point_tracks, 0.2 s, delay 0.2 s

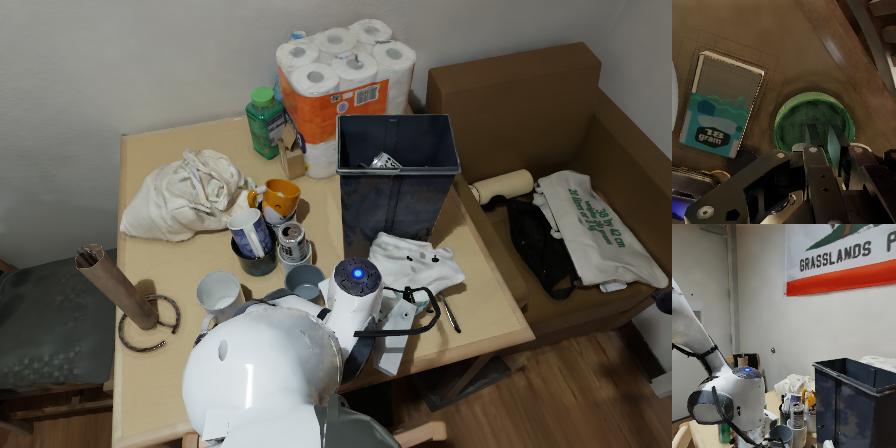R 25 270 900, -1 57 82, -38 76 -53, 13. Camera 919, 0 -57 -82
0: (350.3, 332.0, 0.801)
1: (350.8, 346.0, 0.908)
2: (345.1, 360.3, 0.891)

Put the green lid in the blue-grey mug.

0: (351.3, 331.1, 0.806)
1: (352.6, 344.7, 0.914)
2: (346.9, 359.2, 0.897)
